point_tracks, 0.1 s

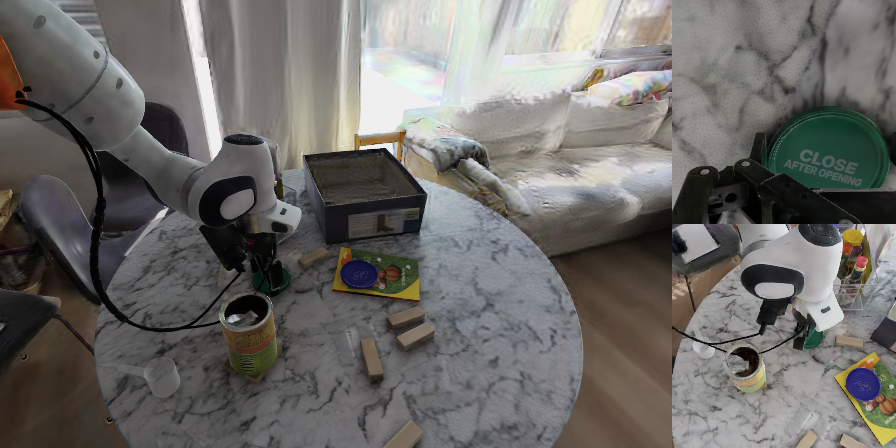R -160 135 835, -1 83 56, -57 -47 68, 90. Camera 592, 1 -82 -58
0: (259.6, 241.2, 0.767)
1: (276.2, 298.5, 0.797)
2: (254.9, 270.2, 0.872)

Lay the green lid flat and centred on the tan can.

0: (264.4, 240.7, 0.772)
1: (281.1, 297.3, 0.803)
2: (259.4, 269.3, 0.877)
